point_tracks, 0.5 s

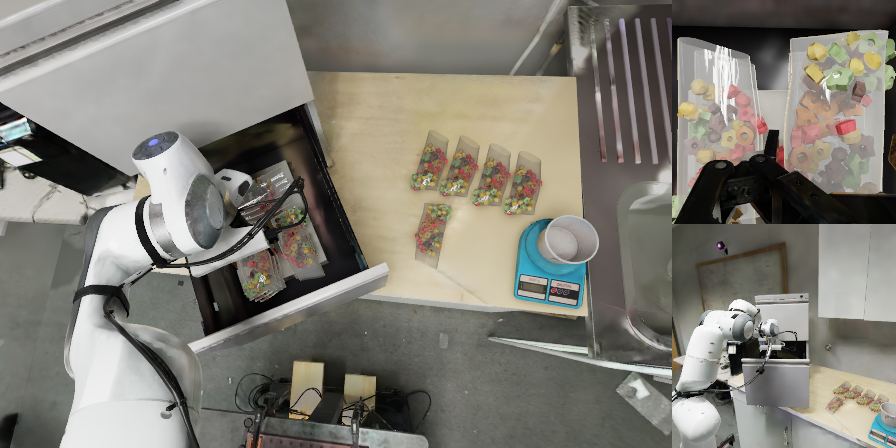R -176 75 792, 22 54 81, -93 37 1, 82. Camera 952, -11 -24 -96
0: (228.6, 229.5, 0.695)
1: (276.0, 250.2, 0.792)
2: (232.1, 267.7, 0.792)

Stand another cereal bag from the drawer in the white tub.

0: (229.5, 229.2, 0.692)
1: (272.8, 251.9, 0.789)
2: (237.9, 265.5, 0.790)
